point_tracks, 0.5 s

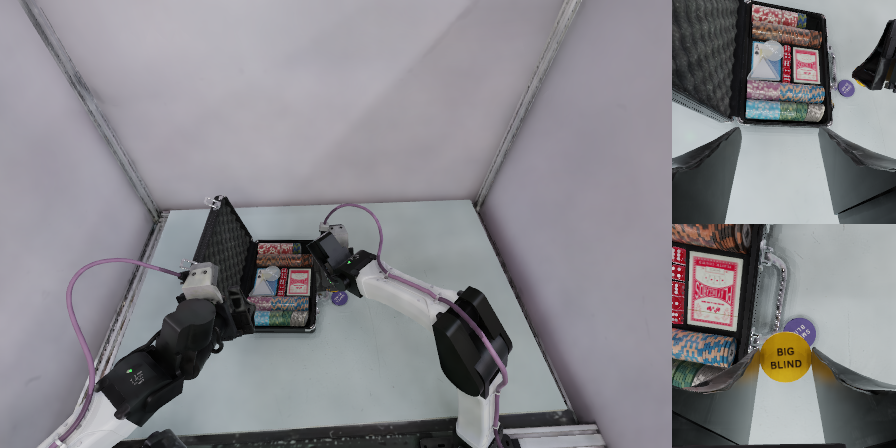R -7 149 880, -13 4 99, 99 -11 13, 47. L -211 177 696, 9 -38 92, 97 -16 -16, 69. Camera 869, 0 -66 -75
0: (339.6, 286.9, 0.761)
1: (320.8, 281.8, 0.876)
2: (345.7, 278.6, 0.885)
10: (210.2, 349.8, 0.585)
11: (255.2, 305.7, 0.688)
12: (215.7, 310.7, 0.703)

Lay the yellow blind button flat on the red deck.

0: (301.3, 281.5, 0.787)
1: (288.4, 278.1, 0.901)
2: (308.7, 273.8, 0.910)
10: (144.3, 357.4, 0.567)
11: (200.5, 309.8, 0.669)
12: (160.1, 313.9, 0.683)
